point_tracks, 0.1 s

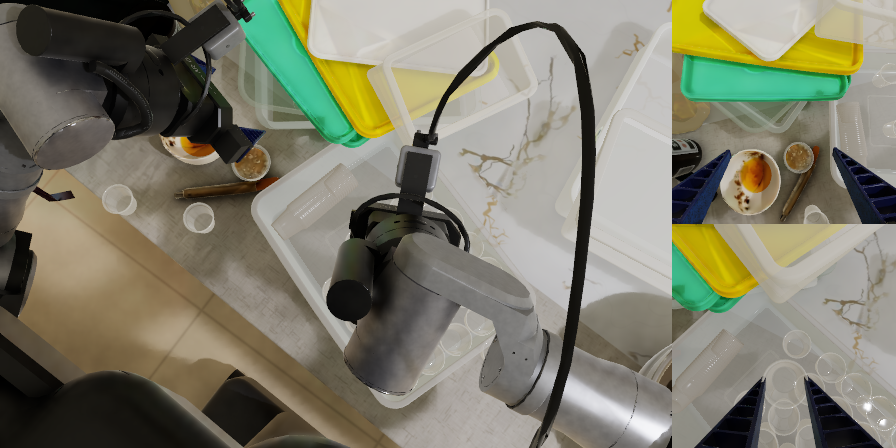R 88 -16 733, 10 -37 92, 99 16 -4, 40. L -125 -151 707, 44 -17 88, 62 77 -16, 103. Camera 821, 0 -22 -97
0: (407.0, 250.2, 0.622)
1: (382.1, 207.8, 0.734)
2: (428.5, 215.3, 0.732)
10: (166.4, 98.7, 0.601)
11: (264.6, 138.3, 0.697)
12: (205.3, 64.3, 0.716)

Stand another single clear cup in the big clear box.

0: (391.1, 220.3, 0.627)
1: (374.8, 182.1, 0.740)
2: (417.9, 192.6, 0.736)
